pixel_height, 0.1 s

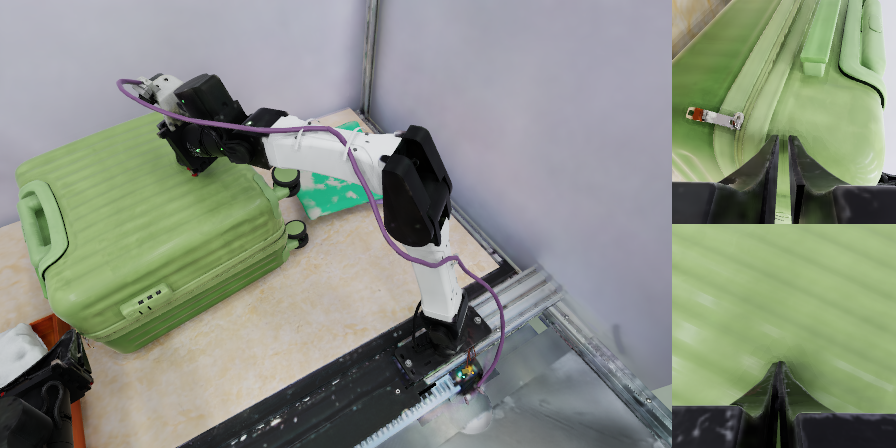R -299 484 521, -81 41 43, 47 0 88, 0. L -437 589 202, -56 25 79, -14 -97 20, 7. Camera 753, 0 80 60, 100 0 0

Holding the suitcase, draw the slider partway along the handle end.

R184165254497500495500 L085355127489487492501
